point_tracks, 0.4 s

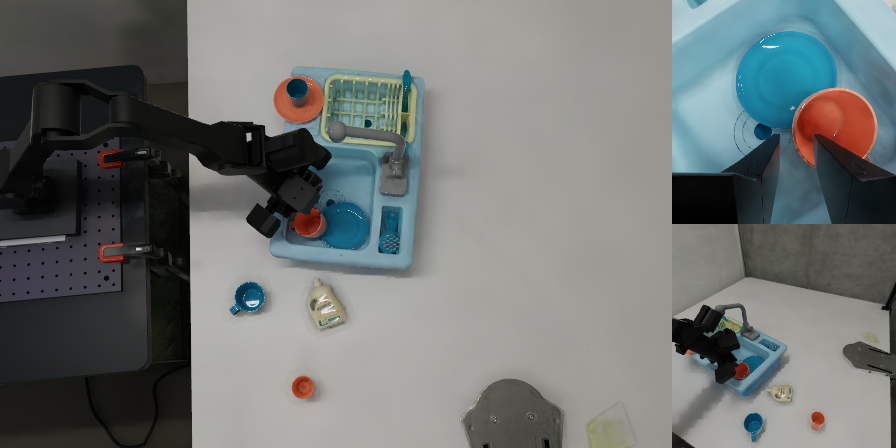R -50 -37 1140, 49 40 78, -60 80 -3, 20. Camera 1207, -1 -24 -97
0: (272.5, 174.9, 1.046)
1: (315.4, 195.9, 1.140)
2: (302.6, 213.0, 1.139)

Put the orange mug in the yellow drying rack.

0: (278.3, 180.4, 1.060)
1: (320.3, 200.5, 1.154)
2: (307.5, 217.6, 1.153)
